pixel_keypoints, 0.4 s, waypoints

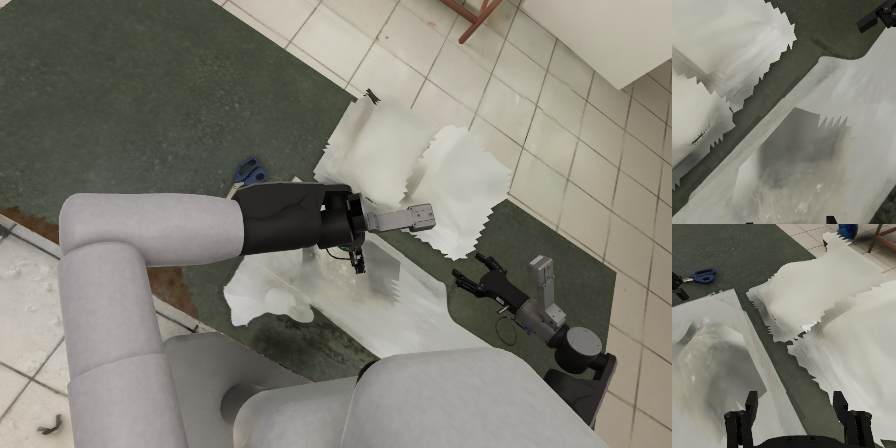R 296 94 928, -60 -54 59, 80 -42 44, 70. L 43 52 894, 13 23 97, 19 95 -25, 69. Camera 959, 35 -30 -89

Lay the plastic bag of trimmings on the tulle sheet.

L515517487525567488516502489
